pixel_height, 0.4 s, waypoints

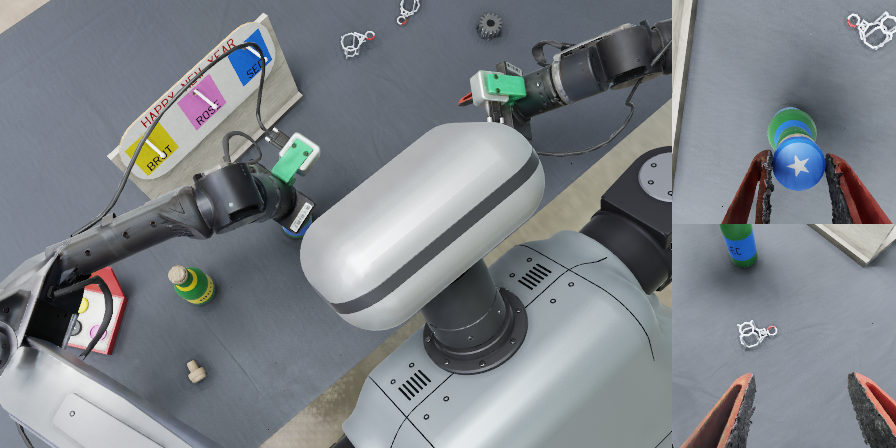R 201 868 372, -71 71 -4, -7 -1 100, 47. L -70 886 258, 21 93 30, 82 0 -58, 27. Camera 1064, 0 97 24, 100 0 0

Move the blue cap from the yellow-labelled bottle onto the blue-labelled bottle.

R472119196500500500501 L288198172500500500473
